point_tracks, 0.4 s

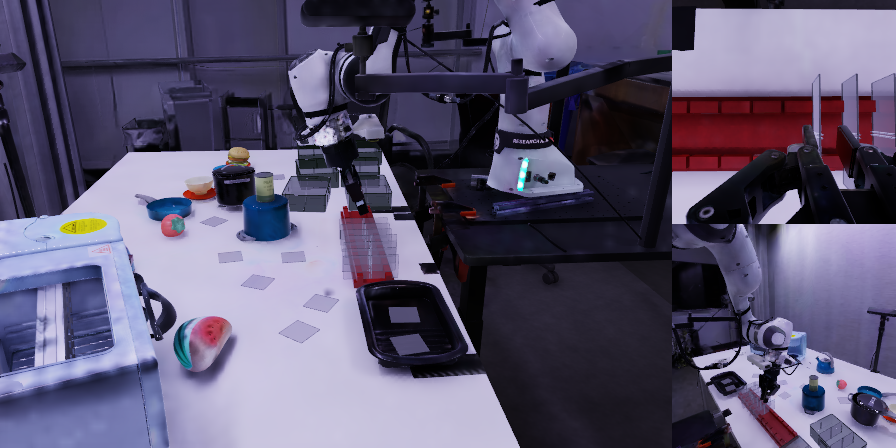R 58 -38 1257, 36 85 37, 6 38 -92, 22. Camera 534, 0 -92 -38
0: (342.8, 158.5, 1.212)
1: (361.4, 203.7, 1.277)
2: (363.4, 210.4, 1.238)

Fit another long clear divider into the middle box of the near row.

0: (342.6, 160.9, 1.211)
1: (361.8, 205.9, 1.275)
2: (363.7, 212.6, 1.236)
